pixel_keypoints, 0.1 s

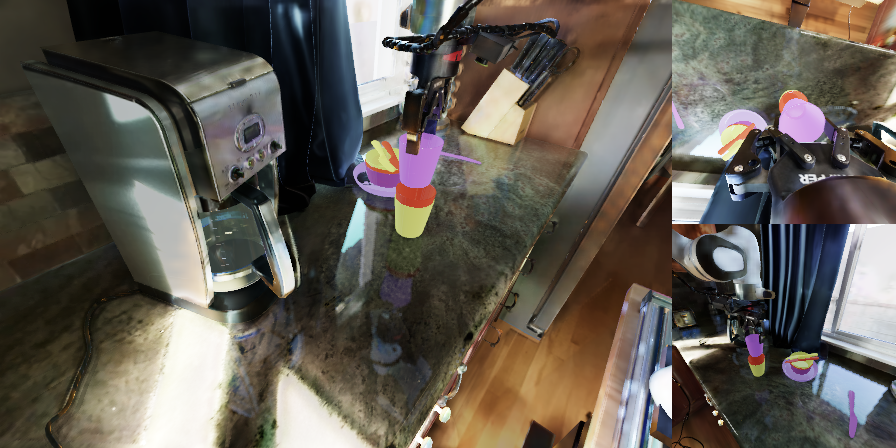R 151 -141 576, -1 81 58, -55 48 -68, 76. Camera 426, 0 -80 -60

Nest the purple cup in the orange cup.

R598275497592376477580392525
